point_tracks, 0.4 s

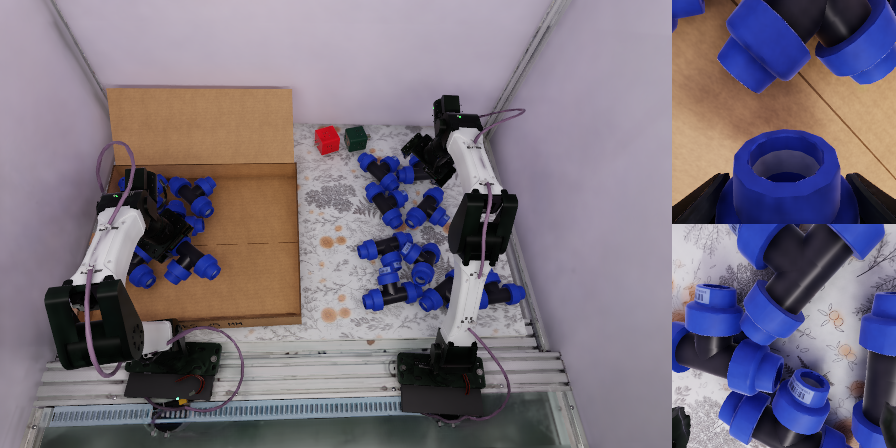R 229 -150 1089, -16 22 96, 72 69 -4, 92. L -373 46 955, 4 31 95, 62 -76 22, 55. Camera 989, 7 -49 -87
0: (439.3, 150.3, 0.974)
1: (405.9, 153.9, 1.091)
2: (436.6, 182.5, 1.087)
10: (153.8, 228.4, 0.841)
11: (188.8, 231.5, 0.963)
12: (166.5, 255.9, 0.947)

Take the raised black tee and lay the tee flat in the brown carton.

0: (447.2, 155.3, 0.986)
1: (417.8, 167.4, 1.110)
2: (451.8, 192.0, 1.083)
10: (144.6, 238.6, 0.821)
11: (174.9, 251.9, 0.939)
12: (154.2, 270.5, 0.916)
